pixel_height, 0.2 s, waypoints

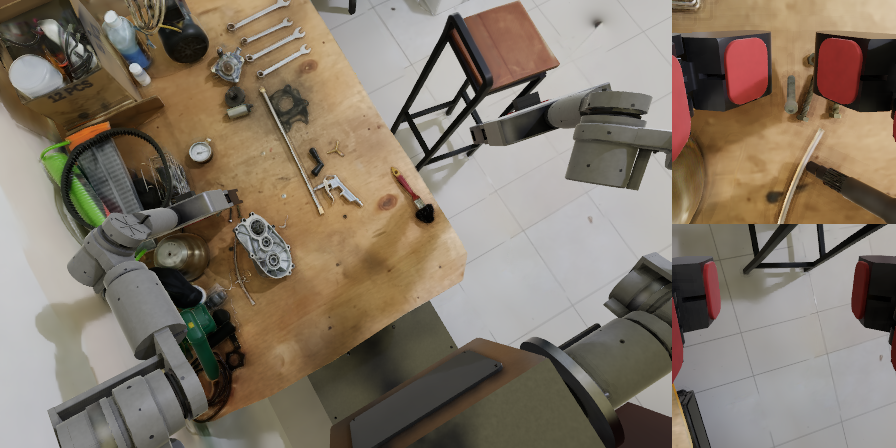R 397 829 389, 14 92 37, 94 -24 26, 106. L -322 1020 237, 2 95 31, 94 -12 31, 3. Camera 1056, 1 98 18, 100 -1 0

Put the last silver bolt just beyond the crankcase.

R504124227500500500501 L216206037500500500531
